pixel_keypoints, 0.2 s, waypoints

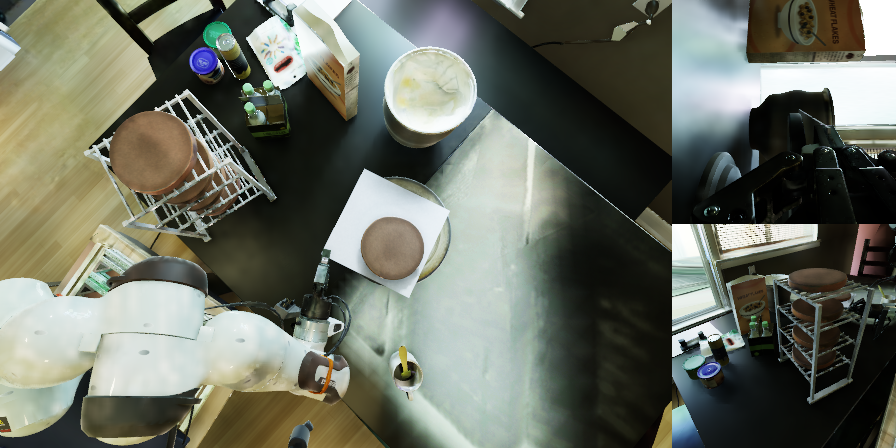R -25 78 846, 18 -98 11, -4 -12 -99, 3. Camera 968, -4 -11 -99

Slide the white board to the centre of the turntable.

R488610503497542497496543507
